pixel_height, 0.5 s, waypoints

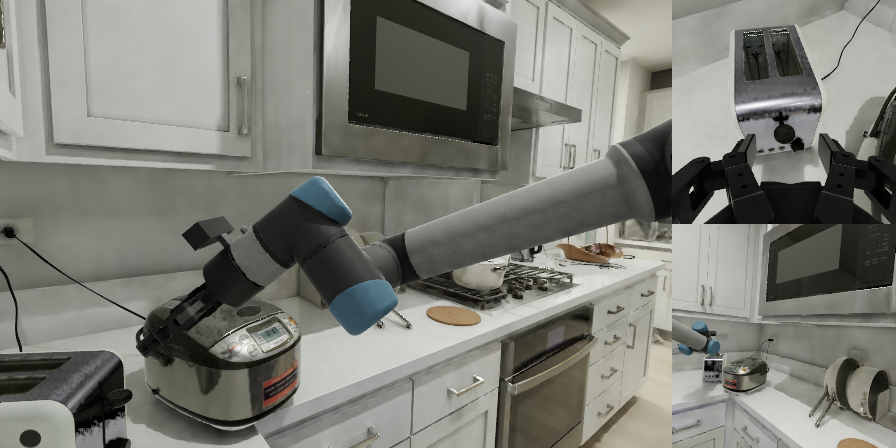R -232 200 459, -77 64 2, 3 0 100, 56. Camera 443, 0 10 100, 100 -2 0

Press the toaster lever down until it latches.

R142344229500500501444
